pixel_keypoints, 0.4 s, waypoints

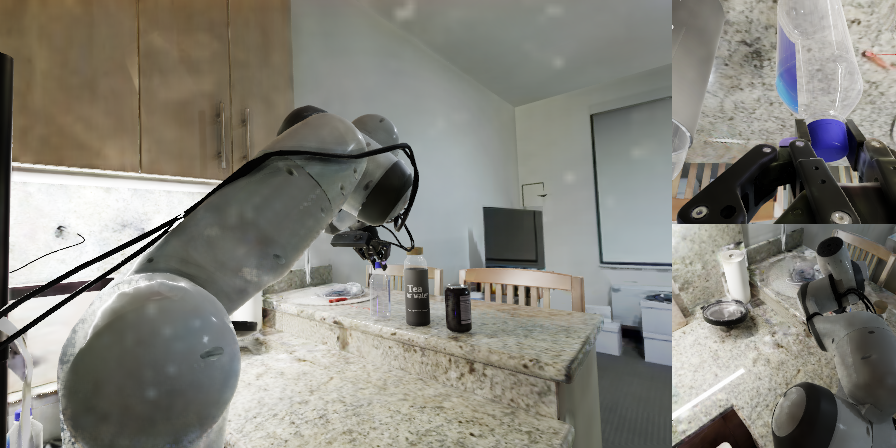R 144 138 1062, 39 83 39, -75 4 67, 30. Camera 567, -4 -100 3

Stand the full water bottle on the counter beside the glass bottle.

R531519496548562507542562488
